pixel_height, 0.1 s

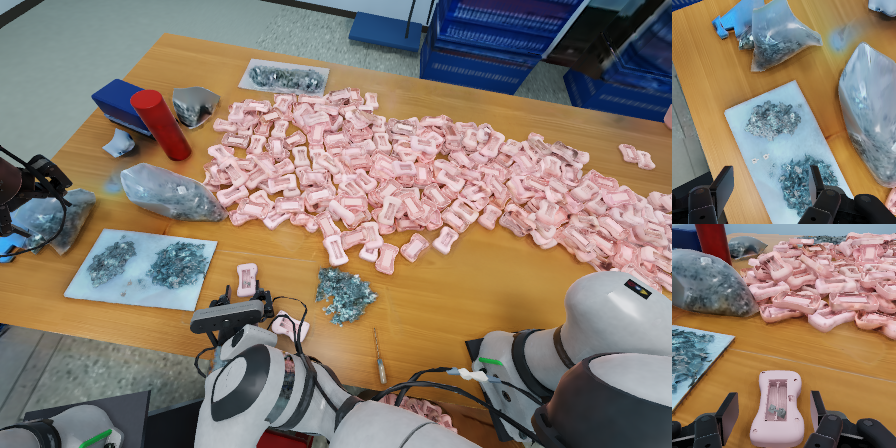R -167 654 172, -17 50 85, 98 0 19, 64. L -456 431 225, -22 97 13, 51 0 86, 67. Camera 710, 8 88 48, 100 -9 0

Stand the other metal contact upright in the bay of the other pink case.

R245288051500500500501 L045217279500500500499
